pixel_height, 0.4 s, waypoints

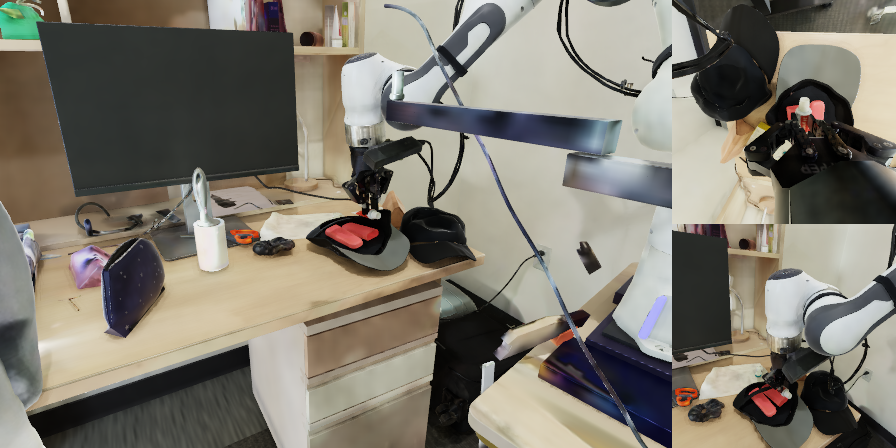R 84 331 937, 10 99 13, -81 16 -56, 22. Camera 446, 0 37 93, 100 0 0

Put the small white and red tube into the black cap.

R380222082502504501478
